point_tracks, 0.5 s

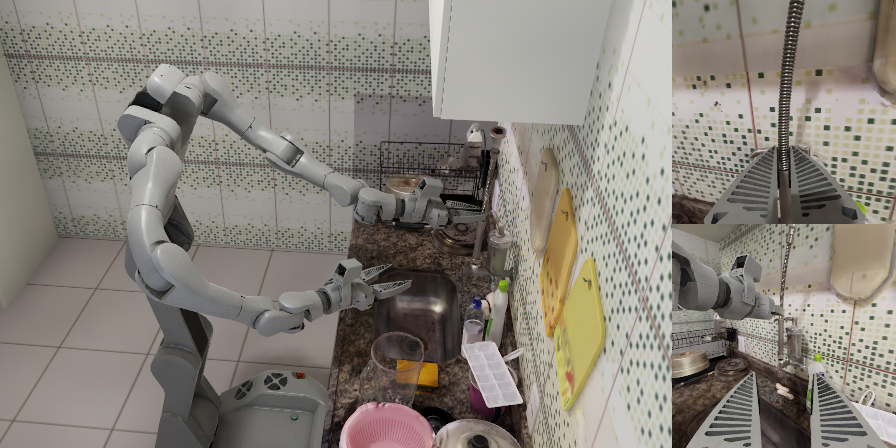R 163 140 1763, 80 -21 56, 58 46 -67, 70. L 414 -29 1887, 97 7 24, 15 59 -80, 14. Camera 1431, 0 -83 -56
0: (362.0, 288.2, 1.696)
1: (386.4, 268.0, 1.793)
2: (408.1, 285.3, 1.733)
10: (441.5, 210.7, 1.859)
11: (482.5, 217.2, 1.873)
12: (478.7, 210.5, 1.900)

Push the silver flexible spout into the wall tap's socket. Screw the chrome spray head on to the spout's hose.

0: (362.0, 288.2, 1.696)
1: (386.1, 267.8, 1.794)
2: (408.4, 285.4, 1.732)
10: (441.3, 213.1, 1.863)
11: (481.4, 218.0, 1.883)
12: (479.2, 214.0, 1.899)
